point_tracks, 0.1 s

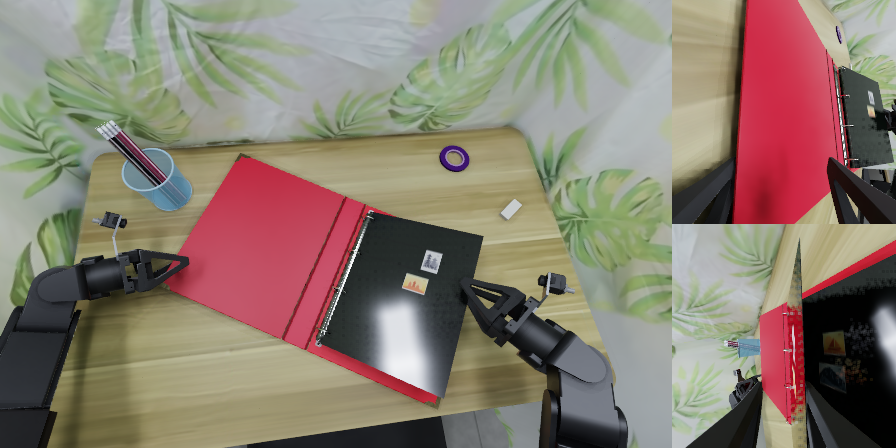R 220 107 514, -64 -54 55, 28 50 82, 32. L -298 70 580, 80 -15 59, 59 -4 -81, 68. Camera 620, 5 -35 -93
0: (539.6, 341.4, 0.448)
1: (468.6, 282.6, 0.492)
2: (466.5, 292.9, 0.535)
10: (99.3, 277.0, 0.510)
11: (182.7, 262.3, 0.545)
12: (174.7, 259.7, 0.616)

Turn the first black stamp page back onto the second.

0: (546.1, 322.9, 0.415)
1: (464.3, 268.0, 0.455)
2: (462.6, 278.7, 0.498)
10: (99.2, 277.1, 0.510)
11: (182.6, 262.3, 0.545)
12: (174.7, 259.8, 0.616)
